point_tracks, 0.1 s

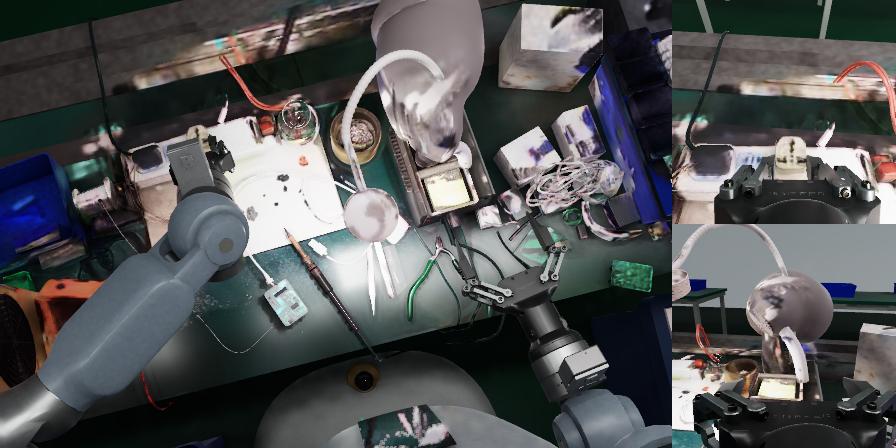R 211 2 963, -36 -84 40, 93 -37 6, 103. L -215 -130 1108, -20 -47 86, 95 -30 6, 32. Camera 1108, 0 -19 -98
0: (531.5, 303.4, 0.916)
1: (448.8, 242.3, 0.960)
2: (531.1, 208.9, 0.967)
10: (202.8, 172.5, 1.005)
11: (215.6, 136.7, 1.110)
12: (183.9, 146.4, 1.107)

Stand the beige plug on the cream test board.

10: (200.7, 169.4, 0.983)
11: (204.1, 135.9, 1.087)
12: (191.6, 139.7, 1.086)
